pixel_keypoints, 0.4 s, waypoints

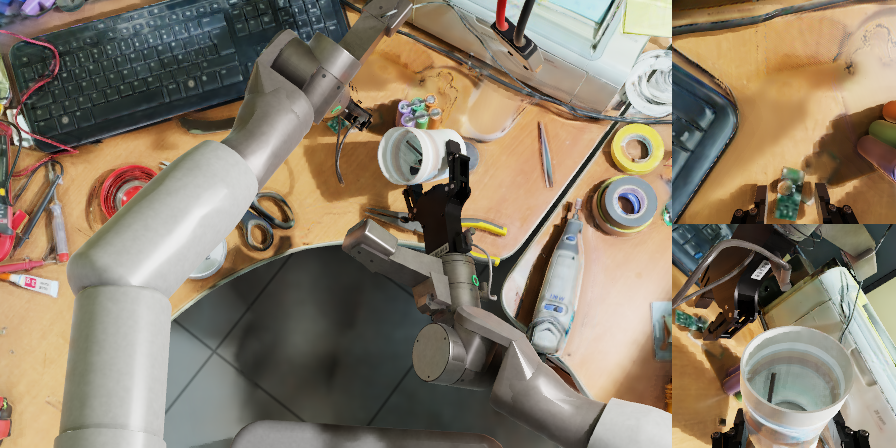R 123 -76 1241, -7 -87 48, 60 -42 -68, 64. L 14 -152 1325, 17 4 98, 80 58 -16, 38. Camera 1264, 0 -26 -97

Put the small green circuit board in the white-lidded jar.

R608537500585422489609399511 L494318510528360509490321509
